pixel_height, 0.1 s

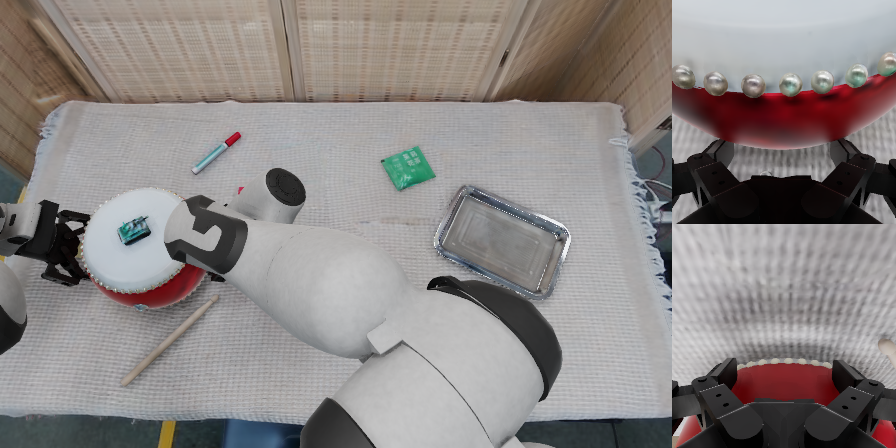R -264 837 298, -56 83 -2, 3 0 -100, 85. L -496 840 290, 55 83 1, 3 -1 -100, 85. Camera 871, -1 92 39, 100 1 0

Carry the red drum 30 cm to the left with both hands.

R210252027500500502500 L108256024500500498500
